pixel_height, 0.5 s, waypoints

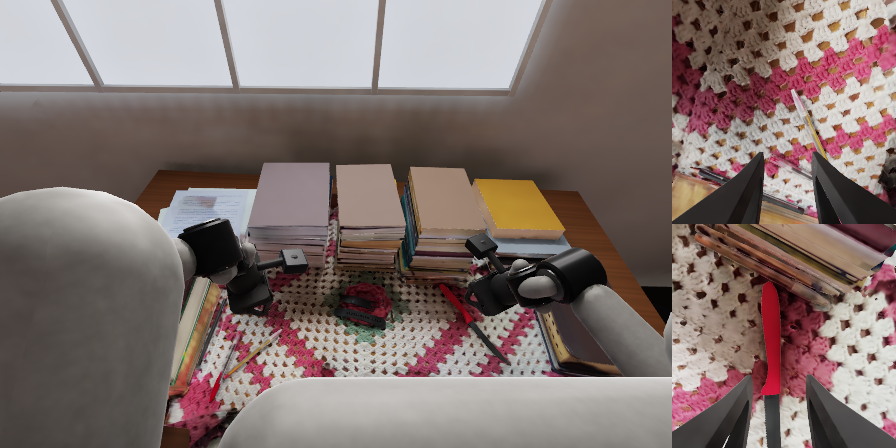R 294 599 371, -19 90 40, 90 0 43, 34. L -141 561 328, 13 99 4, 34 -1 -94, 30. Base. Camera 672, 0 72 69, 100 0 0

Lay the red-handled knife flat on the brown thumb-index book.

R474296072501499501500 L261305112500499501499 B504500500
